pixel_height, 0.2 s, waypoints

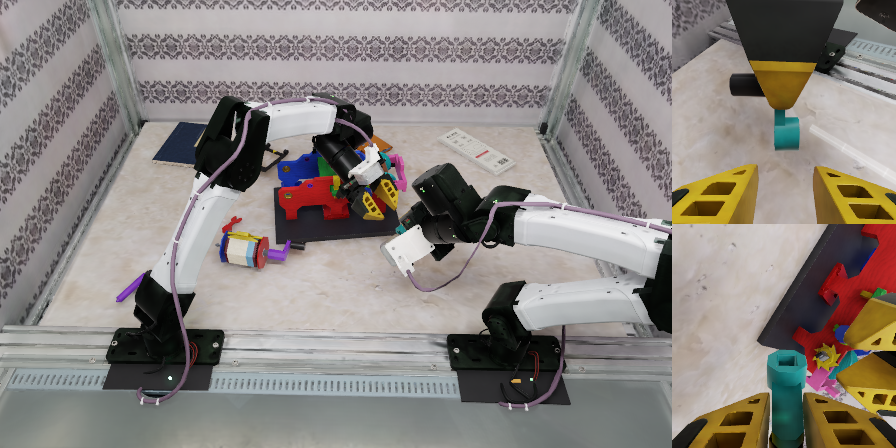R 144 687 714, -32 68 66, -58 -69 43, 15. L 97 685 764, 63 47 -62, -76 22 -61, 26. Camera 820, 0 69 73, 100 0 0

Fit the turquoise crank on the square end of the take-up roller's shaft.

R412228131492512505485 L372206144498487499501
